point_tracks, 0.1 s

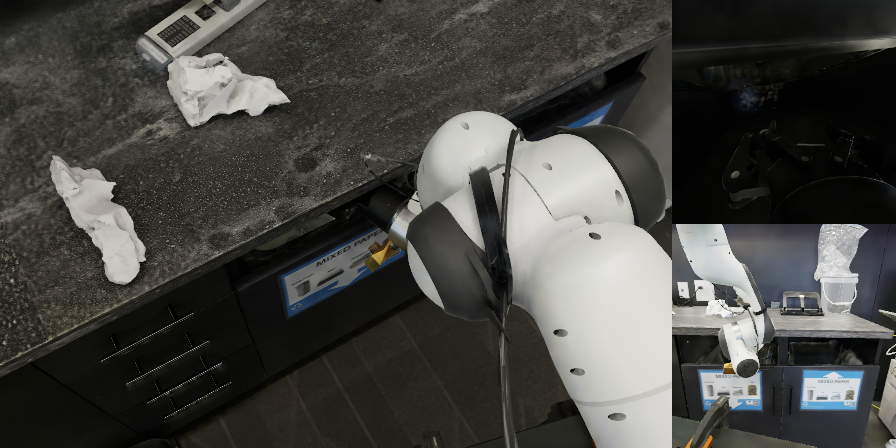R -16 -104 1135, -75 -55 38, -66 55 -50, 88. Camera 865, 0 -46 -89
0: (380.3, 201.1, 1.090)
1: (347.2, 148.0, 1.163)
2: (304.9, 179.9, 1.108)

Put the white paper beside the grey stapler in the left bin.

0: (380.3, 199.9, 1.089)
1: (347.0, 146.9, 1.161)
2: (304.8, 178.9, 1.107)
